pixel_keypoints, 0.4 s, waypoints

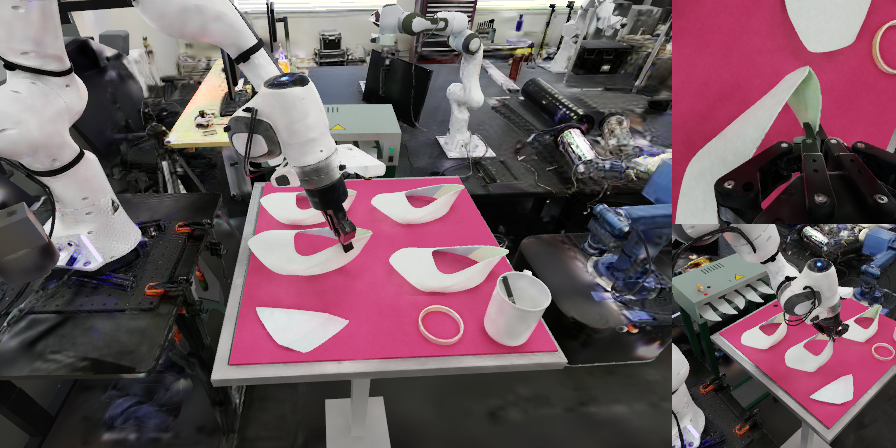R 22 43 759, 29 77 57, 41 44 -80, 6. Camera 632, 0 -78 -63

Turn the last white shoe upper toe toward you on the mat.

R495486533511549526515556532
